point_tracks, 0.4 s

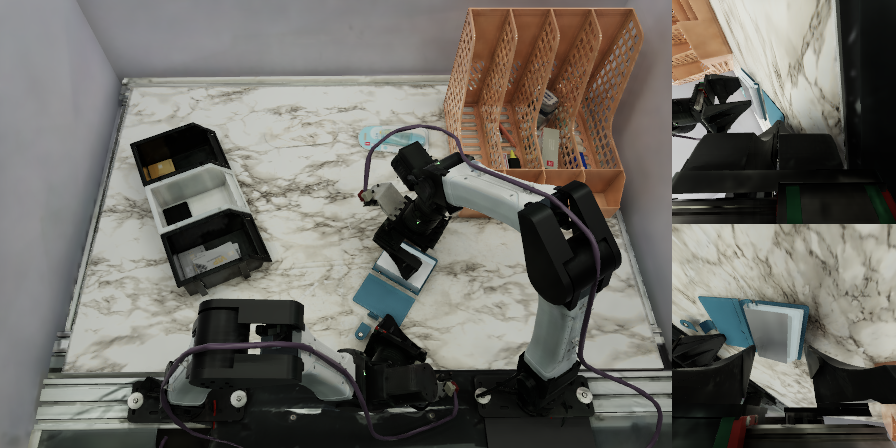R 153 66 1018, -28 53 80, 53 -62 59, 81. L 105 187 975, 43 -38 82, -28 81 52, 0. Camera 955, 0 -49 -87
0: (440.0, 225.6, 0.921)
1: (401.9, 274.5, 0.988)
2: (424.2, 241.1, 1.047)
10: (367.5, 360.2, 0.877)
11: (389.4, 326.0, 0.981)
12: (393.0, 318.6, 0.970)

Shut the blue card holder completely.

0: (438.4, 226.3, 0.909)
1: (398.8, 277.2, 0.969)
2: (421.1, 245.5, 1.032)
10: (367.0, 359.9, 0.878)
11: (388.9, 327.2, 0.982)
12: (392.6, 319.6, 0.972)
